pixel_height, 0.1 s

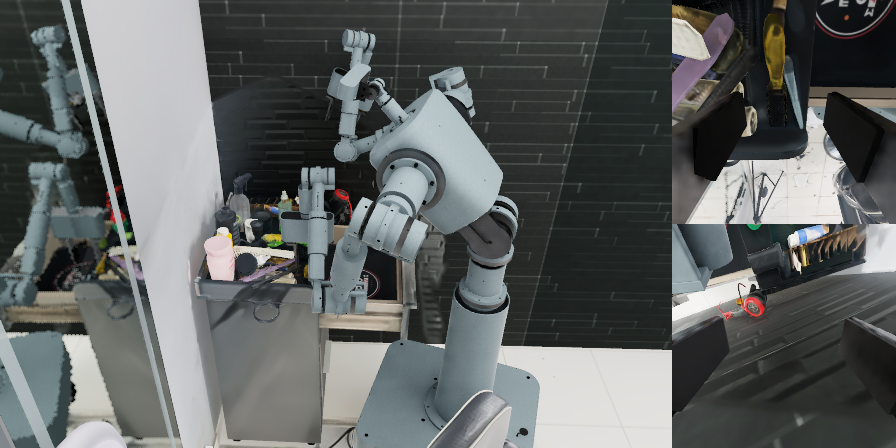R 15 879 1902, -29 95 12, -89 -32 32, 88. L -84 1143 1462, 1 100 2, 100 -1 -6, 63. Camera 1233, 0 56 83, 100 0 0

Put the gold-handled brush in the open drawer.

R340123354500500500499 L308267072500500500494
